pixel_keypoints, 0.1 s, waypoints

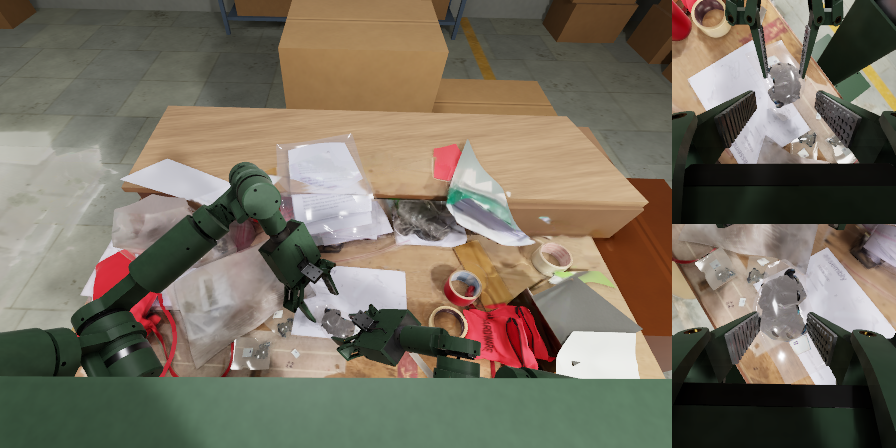R 22 245 744, -44 22 87, 61 -64 47, 57. L -30 183 724, 35 75 56, -61 64 -48, 71. Base. Head 0 54. Camera 849, 1 -59 -81

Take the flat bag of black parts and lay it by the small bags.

R537662500500674502518640498 L467567499474644497501596501 B500500499 E500499
